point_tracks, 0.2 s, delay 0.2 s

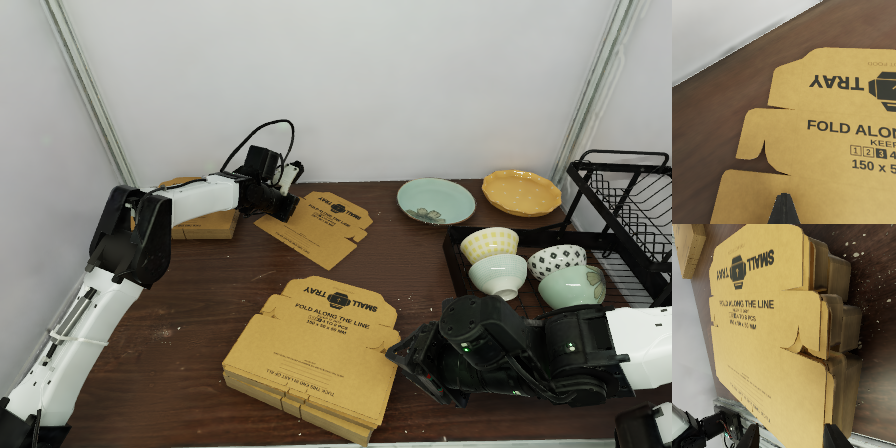R 96 200 591, -60 22 77, 63 72 29, 39. L -116 -42 1024, 34 12 93, 84 42 -35, 0. Camera 654, -2 -76 -65
0: (473.1, 365.7, 0.499)
1: (389.9, 348.8, 0.583)
2: (413.8, 374.2, 0.600)
10: (266.0, 199.0, 0.912)
11: (292.8, 209.1, 1.020)
12: (286.5, 205.8, 1.027)

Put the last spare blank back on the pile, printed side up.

0: (473.1, 365.6, 0.499)
1: (389.6, 348.5, 0.582)
2: (414.0, 374.4, 0.600)
10: (265.6, 205.0, 0.914)
11: (293.1, 215.7, 1.021)
12: (286.9, 212.5, 1.029)
